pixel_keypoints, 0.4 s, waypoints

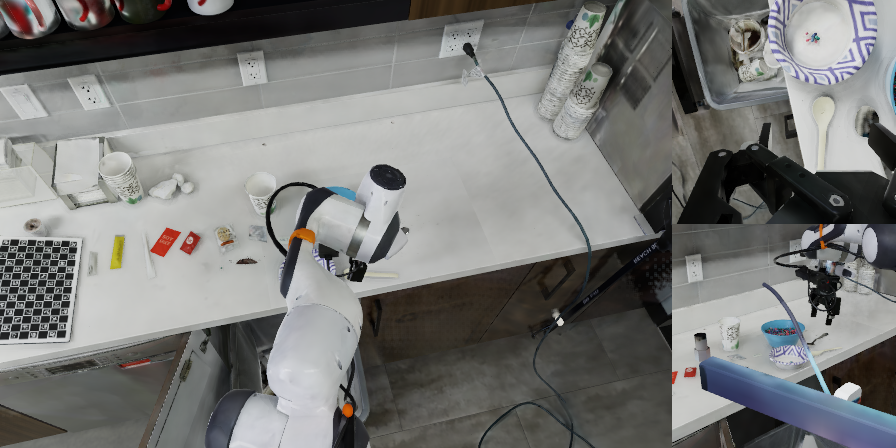R 36 90 1192, -18 52 84, 1 -85 53, 88. Camera 1206, 0 -53 -85

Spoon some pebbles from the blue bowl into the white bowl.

R526518501515588500515524503
